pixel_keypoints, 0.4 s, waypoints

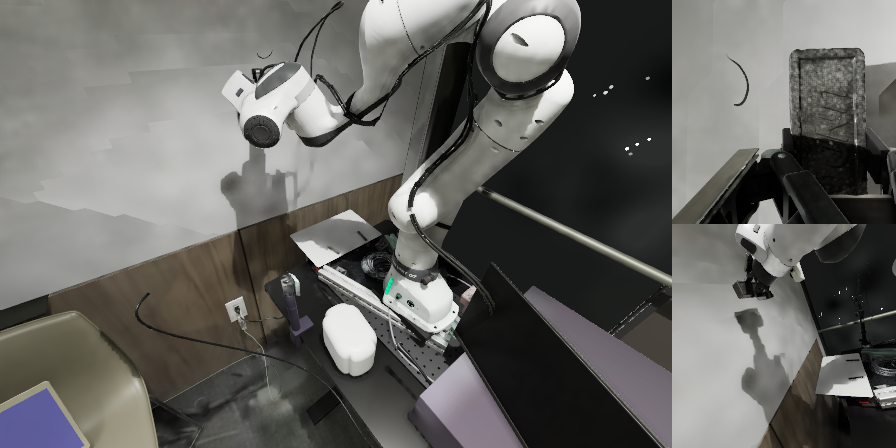R -215 -386 798, -21 -61 77, -2 78 62, 50. Camera 732, 0 -79 -61

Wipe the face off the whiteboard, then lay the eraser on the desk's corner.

R437297521434273533436290502
